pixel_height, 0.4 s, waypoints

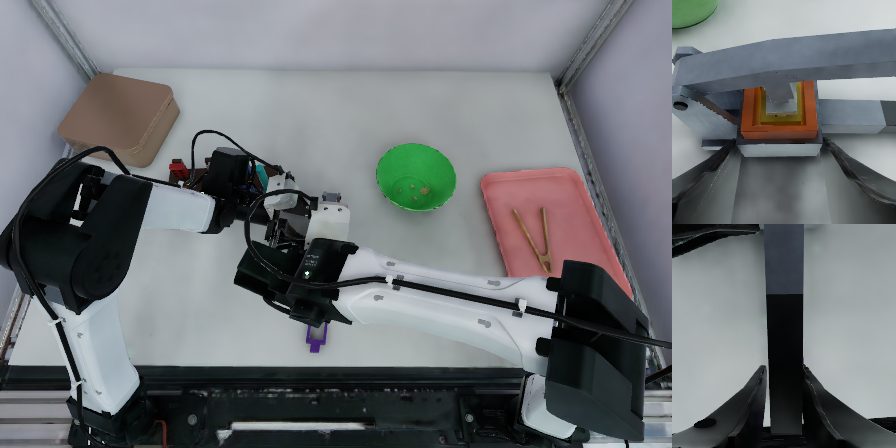R -16 627 197, 4 84 54, 99 1 -10, 20. L -34 681 330, 97 23 -9, -10 0 -100, 58. Camera 715, 1 90 44, 100 -2 0

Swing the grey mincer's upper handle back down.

R321291080496498499493 L313227034500498500486
